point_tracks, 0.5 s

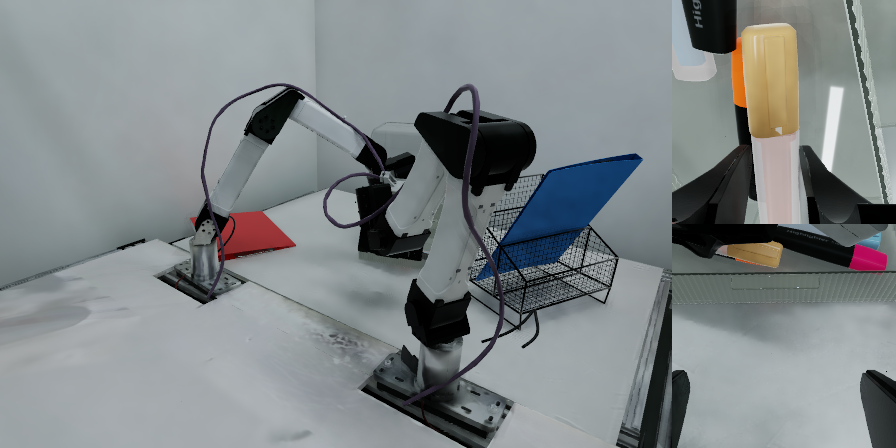R 133 47 982, 35 -7 93, 93 13 -34, 83. L 137 50 1152, 33 88 35, -58 48 -66, 21. Camera 516, 0 -93 -37
0: (382.8, 252.4, 0.869)
1: (373.9, 241.9, 0.999)
2: (419.7, 248.7, 0.964)
10: (374.8, 201.7, 1.111)
11: (384.7, 247.2, 1.139)
12: (392.7, 239.3, 1.165)

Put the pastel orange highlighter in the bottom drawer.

0: (382.8, 252.3, 0.870)
1: (373.8, 241.8, 0.999)
2: (419.8, 248.7, 0.964)
10: (375.1, 201.3, 1.109)
11: (387.0, 245.6, 1.140)
12: (392.1, 240.6, 1.156)
